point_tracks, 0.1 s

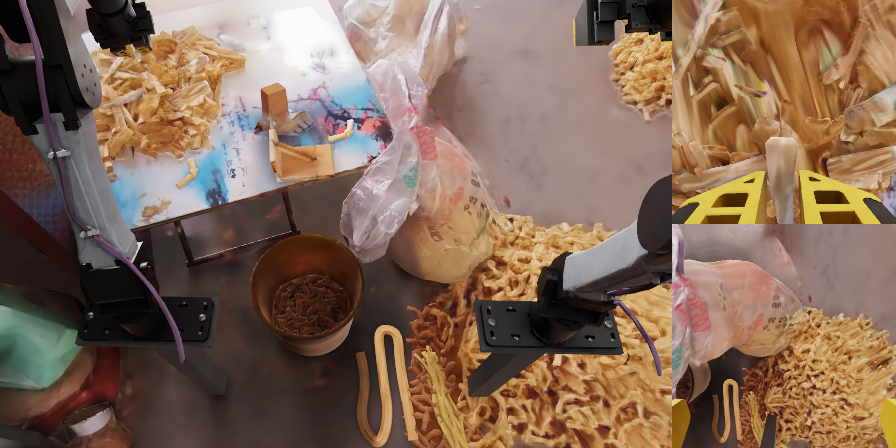R 372 -241 603, 4 1 100, 100 -1 -4, 93. L -371 -324 877, -9 21 97, 96 -23 14, 11. Camera 718, -1 -51 -86
0: (695.5, -13.5, 0.483)
1: (582.4, 36.3, 0.605)
2: (672.9, 33.8, 0.601)
10: (112.1, 6.7, 0.761)
11: (144.5, 47.8, 0.880)
12: (127.2, 50.8, 0.875)

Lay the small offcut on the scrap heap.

0: (695.6, -13.5, 0.483)
1: (582.4, 36.3, 0.605)
2: (672.9, 33.7, 0.601)
10: (97.3, 11.9, 0.779)
11: (129.6, 49.7, 0.898)
12: (118.8, 51.5, 0.896)
